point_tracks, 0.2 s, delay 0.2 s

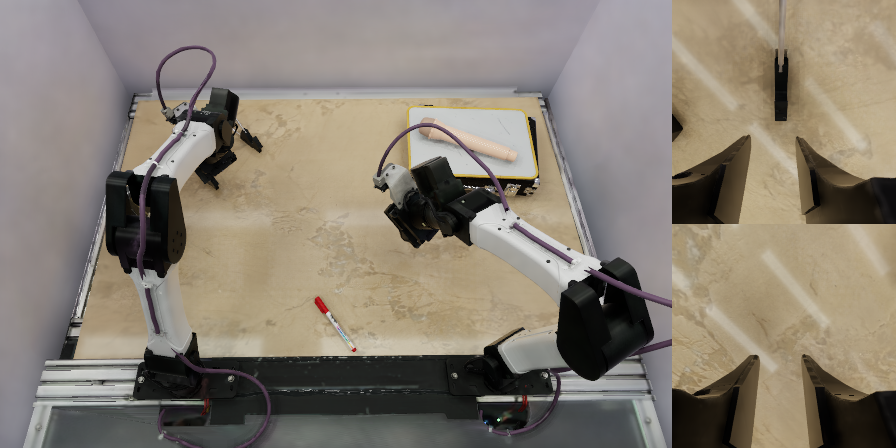R 156 9 965, -34 2 94, 66 -71 25, 34. L -288 -120 1063, -45 8 89, 66 -63 39, 38. Camera 959, 0 -48 -88
0: (442.4, 227.4, 0.853)
1: (402.4, 237.5, 0.959)
2: (418.4, 219.1, 0.972)
10: (222.8, 161.1, 0.956)
11: (220.2, 164.3, 1.074)
12: (200.8, 179.1, 1.051)

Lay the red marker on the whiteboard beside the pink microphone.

0: (422.3, 252.3, 0.844)
1: (384.4, 257.0, 0.952)
2: (402.8, 239.8, 0.965)
10: (223.4, 161.8, 0.959)
11: (220.9, 165.4, 1.078)
12: (201.5, 180.1, 1.054)
